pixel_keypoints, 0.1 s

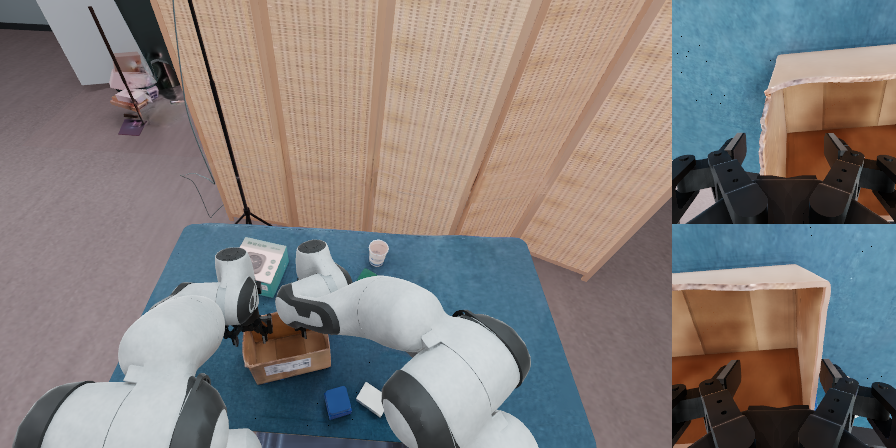R -52 322 1028, 2 82 57, 99 -11 12, 70. L -248 338 1005, 0 82 57, 99 -8 11, 70. Camera 1129, 1 -65 -76

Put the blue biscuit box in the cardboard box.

R488608466473654468508646472 L396626458424665465386672463
